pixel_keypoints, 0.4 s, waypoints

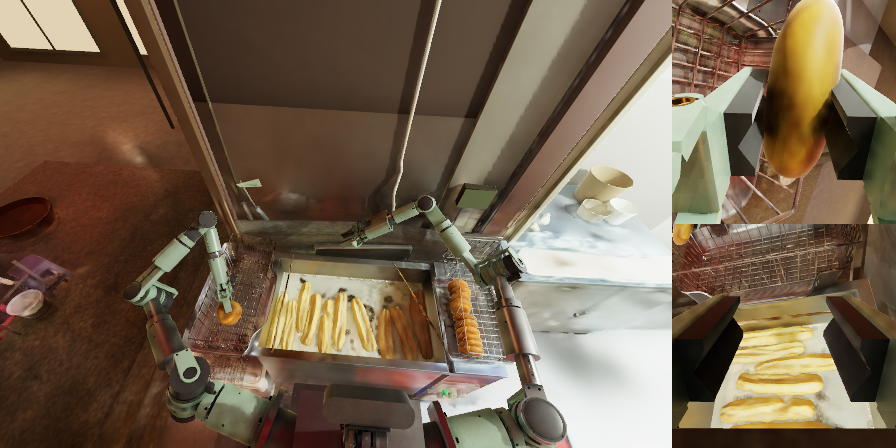R 33 62 1040, -84 40 38, 7 -60 79, 42. L -401 308 990, 20 97 10, 25 5 -97, 25. Camera 1357, 2 -66 -75

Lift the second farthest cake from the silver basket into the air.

R569508573547540590547521590 L386577500393624506395620495
